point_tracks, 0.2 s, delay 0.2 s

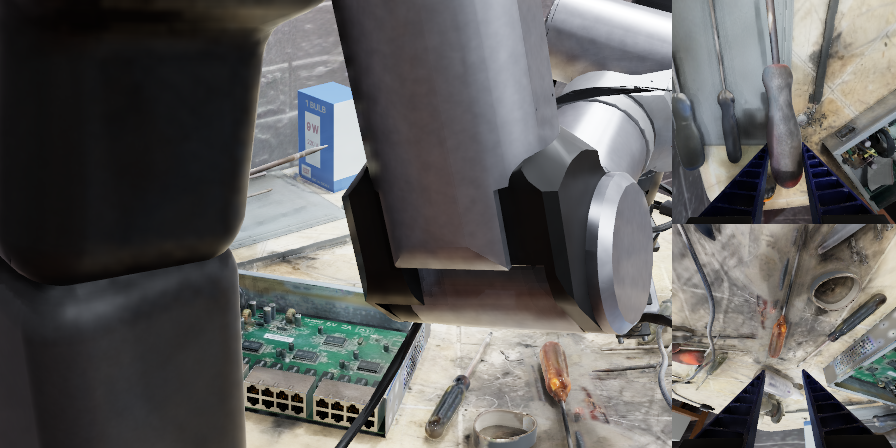R 198 75 915, -1 73 68, -99 10 -12, 44. L -187 -29 1160, 20 85 48, 60 28 -75, 36. Camera 544, 0 -91 -42
0: (580.5, 209.0, 0.833)
1: (591.7, 304.3, 0.919)
2: (523.2, 312.2, 0.911)
10: (140.0, 102.2, 1.102)
11: (183.3, 205.1, 1.139)
12: (159.3, 192.1, 1.181)

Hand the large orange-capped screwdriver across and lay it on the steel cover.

0: (581.1, 229.0, 0.837)
1: (596.6, 332.6, 0.913)
2: (530.0, 330.2, 0.917)
10: (131.8, 122.7, 1.112)
11: (162.0, 219.3, 1.167)
12: (153.8, 213.5, 1.181)
